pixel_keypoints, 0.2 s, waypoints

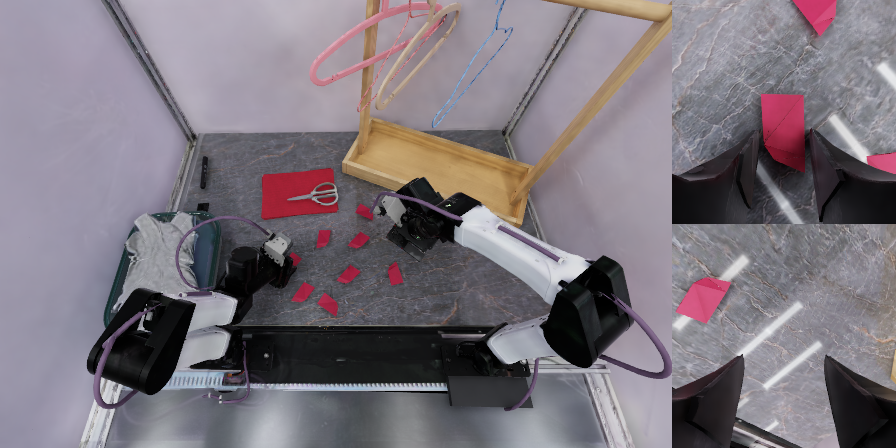R 215 44 813, -6 14 99, 59 -79 15, 64. L -137 113 904, 53 -36 77, 80 50 -32, 40. Camera 857, -3 -49 -87

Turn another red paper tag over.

R600518500573547500593504501 L422593502458569505446556500
